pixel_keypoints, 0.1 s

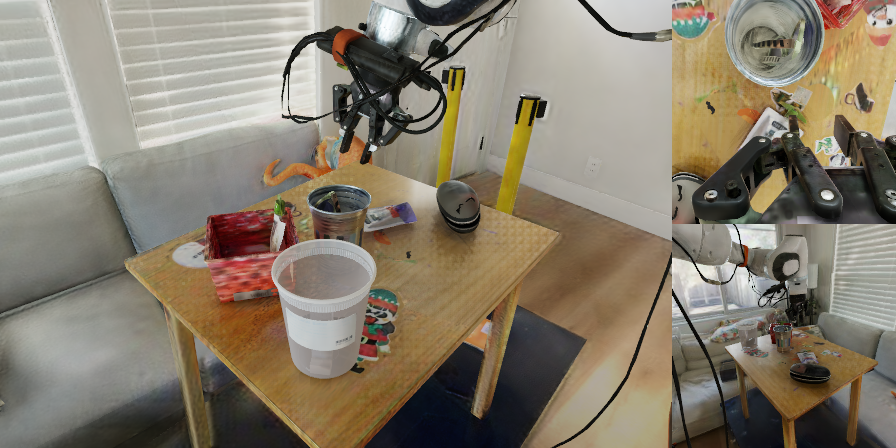R 33 -120 711, -27 82 51, -79 -49 36, 38. Camera 435, 0 -85 -52

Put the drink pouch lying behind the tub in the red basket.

R575305545559419523534394541
